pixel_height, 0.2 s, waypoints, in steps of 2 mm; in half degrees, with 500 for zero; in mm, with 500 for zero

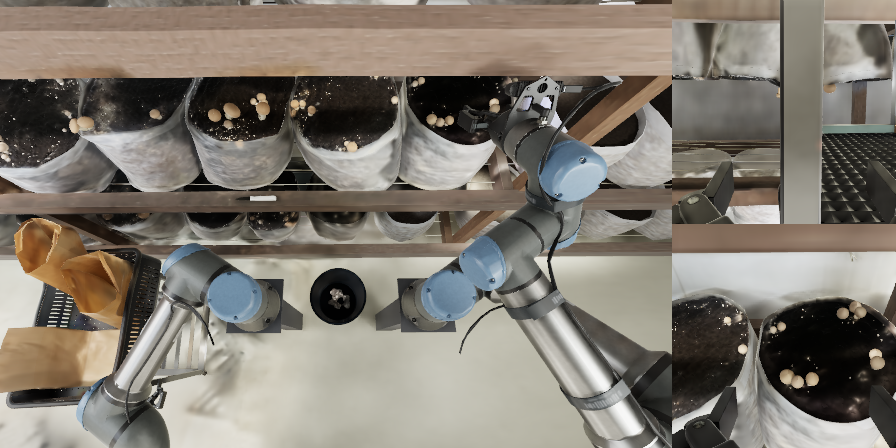R 326 549 476, -2 53 84, 100 0 3, 88. L -740 1359 -140, -6 14 99, -100 1 -6, 87. Camera 1931, 0 94 35, 100 0 0

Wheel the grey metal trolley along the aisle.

L149379286500500500497
